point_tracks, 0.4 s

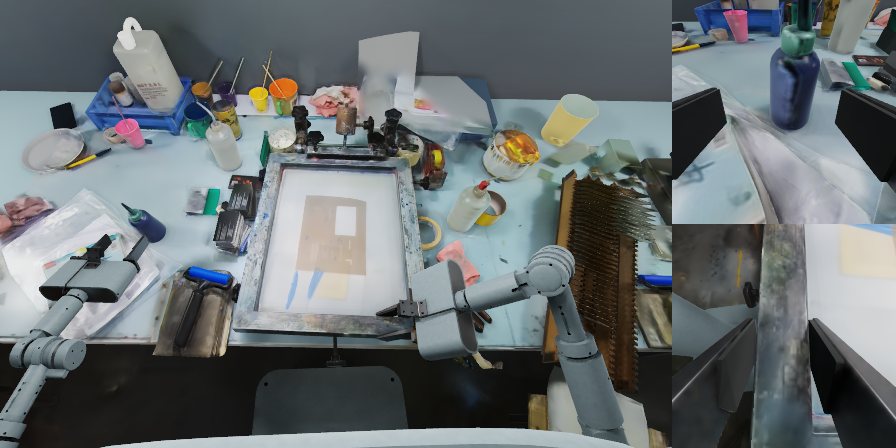R 100 204 642, -62 43 65, 3 -82 57, 38. L -535 46 810, 2 -59 81, 100 3 0, 88. Base. Head -2 61. Camera 827, 1 -49 -87
0: (435.1, 310.7, 0.563)
1: (386.6, 340.7, 0.625)
2: (384.9, 311.6, 0.658)
10: (94.9, 276.3, 0.713)
11: (146.0, 242.9, 0.810)
12: (103.6, 241.6, 0.810)
base: (0.000, 0.000, 0.000)
head: (-0.033, 1.063)

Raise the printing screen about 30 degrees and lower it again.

0: (447.4, 281.8, 0.510)
1: (393.9, 323.4, 0.561)
2: (391.3, 297.0, 0.597)
10: (94.8, 276.4, 0.712)
11: (145.9, 242.9, 0.809)
12: (103.5, 241.6, 0.810)
base: (0.000, 0.000, 0.003)
